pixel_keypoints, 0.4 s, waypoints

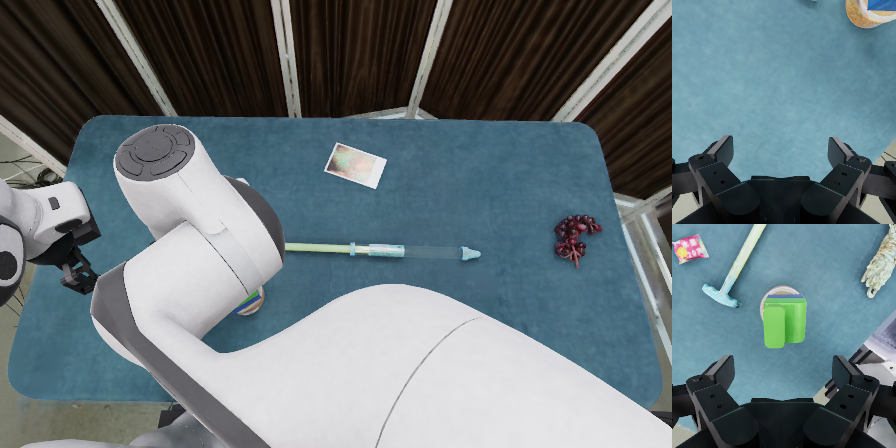R -198 75 631, -12 43 90, 54 79 -30, 84. L -439 67 690, -1 36 93, 53 79 -30, 85. Camera 864, 1 -36 -93

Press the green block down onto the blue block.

done
